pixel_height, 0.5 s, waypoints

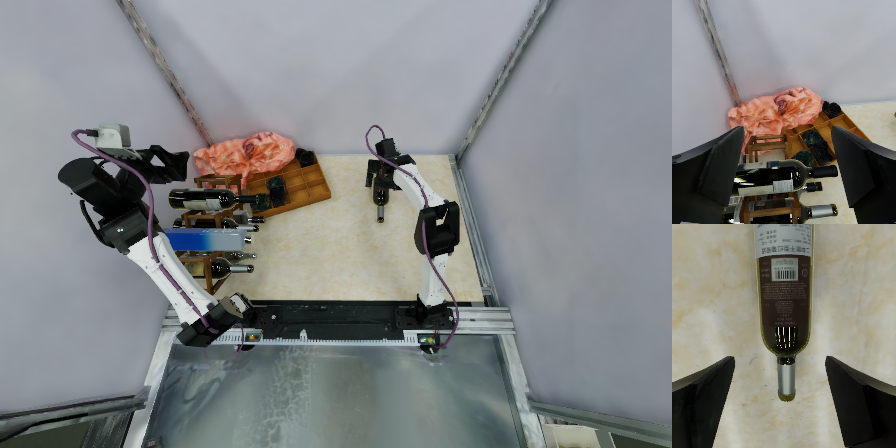R 170 840 623, 5 85 53, 99 2 -11, 87. L -426 467 454, 10 0 99, 99 -1 -10, 86. Camera 973, -2 88 47, 100 2 0

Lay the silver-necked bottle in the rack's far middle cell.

R382191104488498500500 L166152506500500500501
